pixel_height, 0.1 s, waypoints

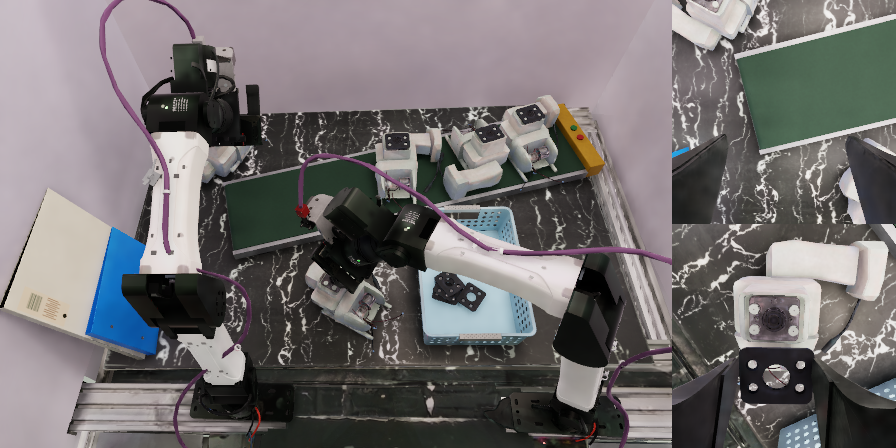R -25 802 395, -51 81 29, 51 1 86, 53. L -227 655 600, 0 73 69, 100 0 0, 84. Camera 968, -4 85 52, 100 5 0

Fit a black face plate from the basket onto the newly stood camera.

R332266151500501499493 L232136313499500501501
